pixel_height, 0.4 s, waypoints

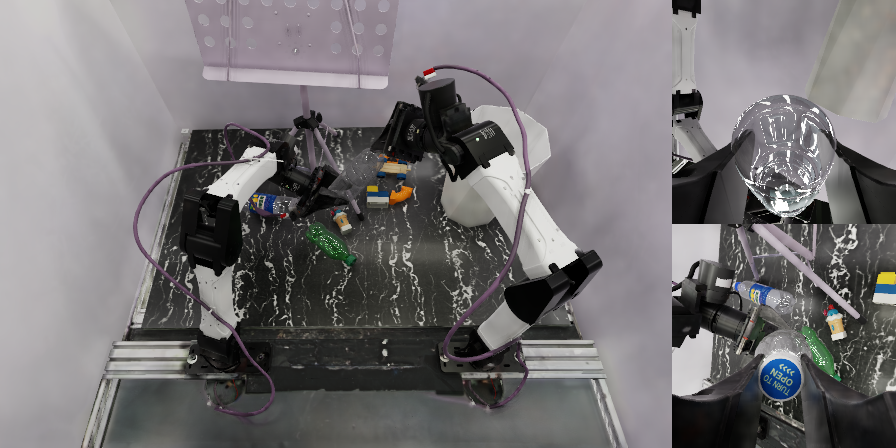R 85 593 544, -48 56 68, 82 56 12, 28. L 6 731 519, 86 44 -26, 17 23 96, 53. Camera 950, -2 86 51, 100 2 0

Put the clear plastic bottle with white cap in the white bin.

R382147357501499499472 L345195219500499500538
